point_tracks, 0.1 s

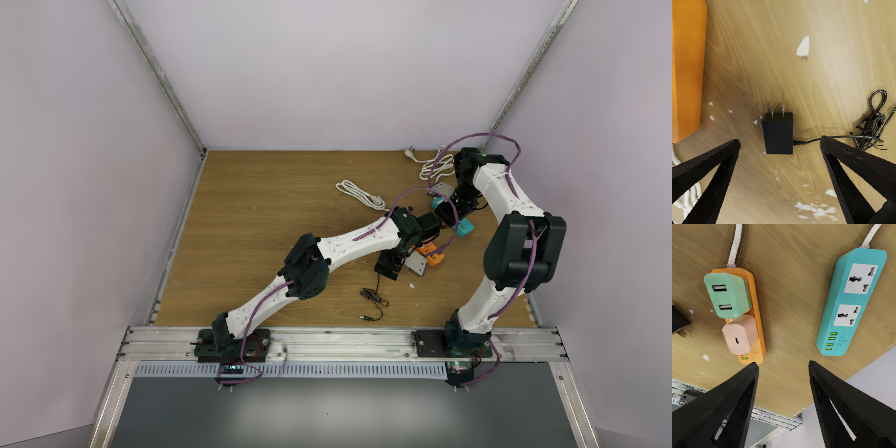R 344 -10 855, 1 51 86, 82 -50 29, 50. L 169 115 859, 4 44 90, -45 81 -38, 81. Camera 849, 0 -51 -86
0: (463.1, 197.6, 0.752)
1: (440.0, 226.5, 0.845)
2: (456.0, 215.2, 0.865)
10: (397.1, 246.9, 0.751)
11: (384.7, 275.7, 0.840)
12: (397.0, 247.4, 0.878)

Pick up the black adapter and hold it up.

0: (473.4, 200.2, 0.735)
1: (448.9, 229.7, 0.828)
2: (464.5, 217.5, 0.849)
10: (397.6, 248.0, 0.757)
11: (385.2, 276.4, 0.846)
12: (396.6, 247.9, 0.885)
